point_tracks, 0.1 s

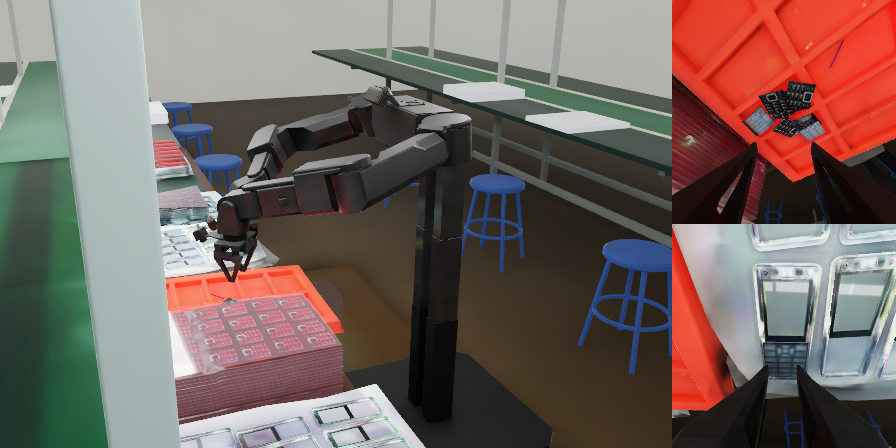R -268 70 2027, 1 94 34, -38 -32 87, 33. L -237 116 1660, 0 94 34, 28 -33 90, 62. Base. Camera 812, 0 -94 -34
0: (242.3, 209.1, 1.986)
1: (247.0, 251.0, 2.004)
2: (242.2, 244.8, 2.050)
10: (234.5, 225.3, 1.619)
11: (244.0, 265.8, 1.697)
12: (229.9, 279.2, 1.623)
base: (0.000, 0.000, 0.000)

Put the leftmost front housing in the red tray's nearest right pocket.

0: (241.0, 204.5, 1.993)
1: (246.9, 248.8, 1.994)
2: (238.9, 237.9, 2.075)
10: (234.5, 225.4, 1.619)
11: (244.0, 265.8, 1.697)
12: (229.8, 279.3, 1.623)
